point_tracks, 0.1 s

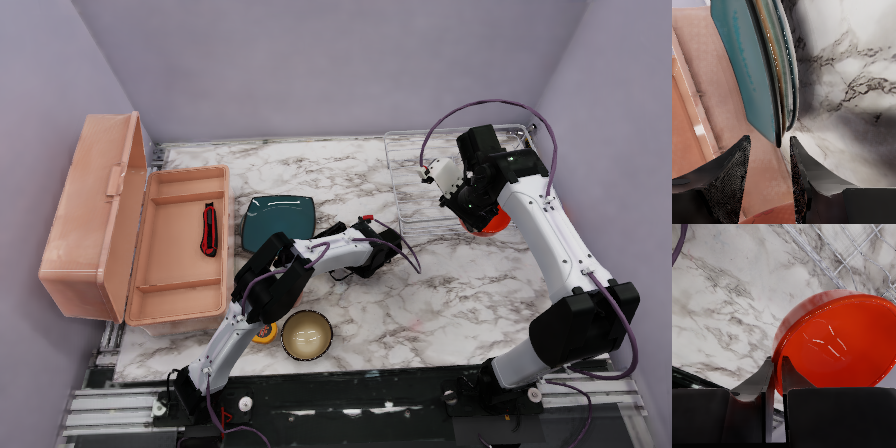R 282 2 850, -4 26 96, 65 -72 22, 6. L -70 58 1002, -60 -28 75, 34 76 56, 32. Camera 924, -1 -55 -84
0: (494.0, 208.0, 0.734)
1: (466.4, 229.4, 0.847)
2: (473.5, 220.6, 0.853)
10: (336.7, 264.4, 0.912)
11: (311.5, 254.8, 1.016)
12: (303.6, 239.4, 0.987)

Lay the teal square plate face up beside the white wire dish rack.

0: (494.0, 208.0, 0.734)
1: (467.2, 228.4, 0.848)
2: (472.7, 221.6, 0.852)
10: (336.6, 263.6, 0.916)
11: (311.5, 253.9, 1.020)
12: (303.5, 239.0, 0.991)
